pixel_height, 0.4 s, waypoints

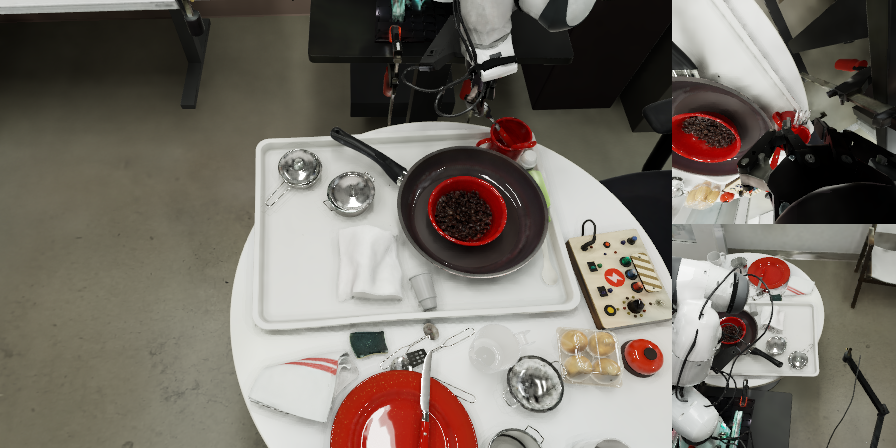R 310 852 727, 22 98 1, 53 -13 84, 46. Camera 980, -1 89 46, 100 1 0

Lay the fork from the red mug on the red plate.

R484107122499501499454
